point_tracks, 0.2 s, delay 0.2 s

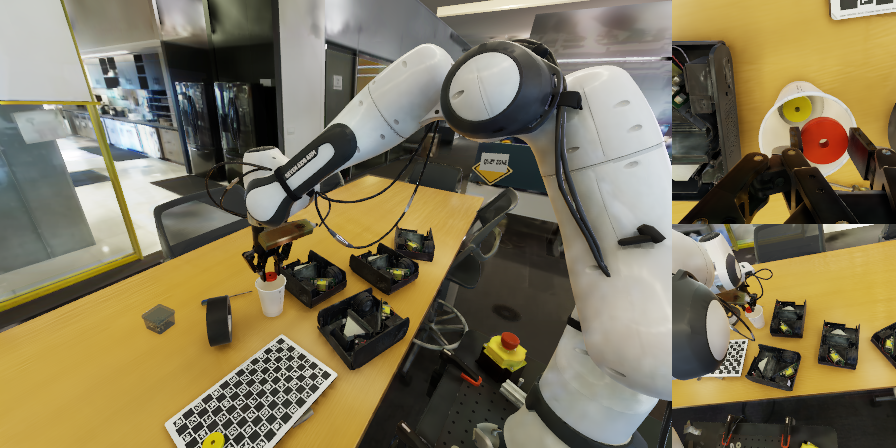R -183 140 761, -4 89 45, -74 27 -62, 36. Camera 603, 4 -91 -42
0: (267.5, 236.5, 0.707)
1: (279.3, 270.2, 0.778)
2: (261.4, 277.9, 0.744)

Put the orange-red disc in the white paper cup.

0: (267.8, 237.0, 0.729)
1: (274.0, 272.7, 0.786)
2: (267.9, 275.4, 0.773)
